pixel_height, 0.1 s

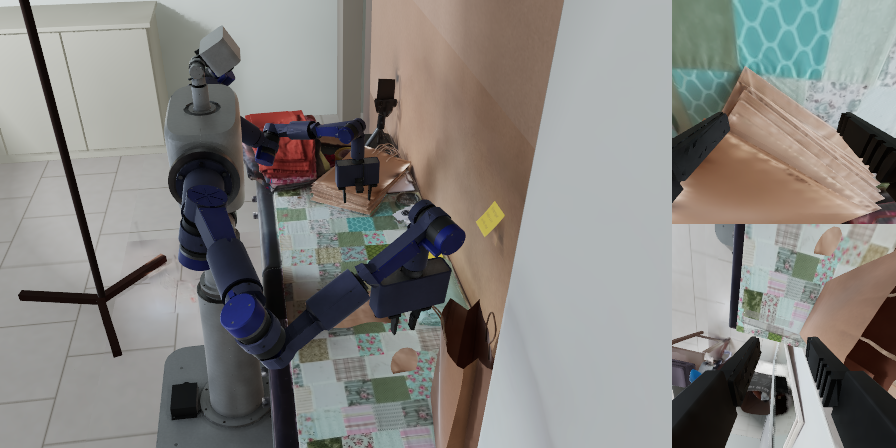R 136 920 979, -6 100 6, 93 4 36, 34. L 74 1244 1982, 0 100 1, -98 0 -18, 81. Camera 1311, 0 56 83, 100 0 0

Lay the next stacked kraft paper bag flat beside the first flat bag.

R403326391500500500501 L358198067500500500501
